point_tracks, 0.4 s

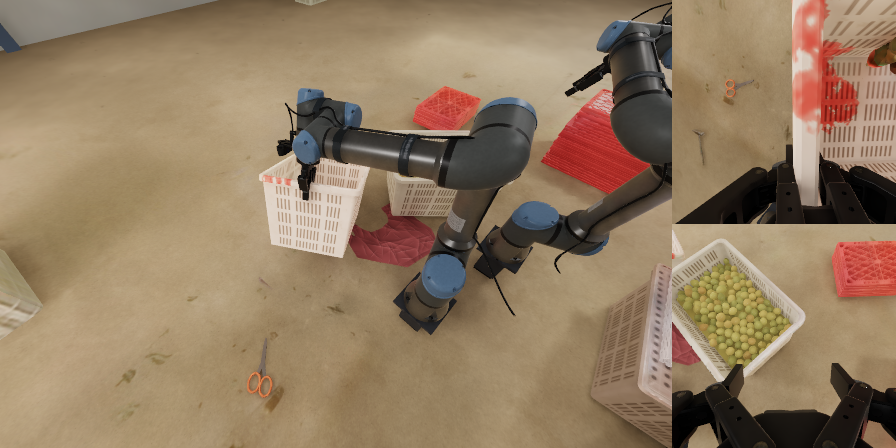R 868 -496 992, -38 24 89, 69 -57 45, 88. L -99 -96 902, -9 87 49, 20 -46 86, 19. Camera 1096, 0 -60 -80
0: (611.4, 65.5, 0.885)
1: (565.0, 95.6, 0.968)
2: (573.6, 85.6, 1.016)
10: (308.2, 160.6, 0.843)
11: (308.3, 193.5, 0.918)
12: (305.0, 197.7, 0.885)

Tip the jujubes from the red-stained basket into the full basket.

10: (299.5, 197.3, 0.818)
11: (301.5, 225.7, 0.900)
12: (299.6, 229.4, 0.885)
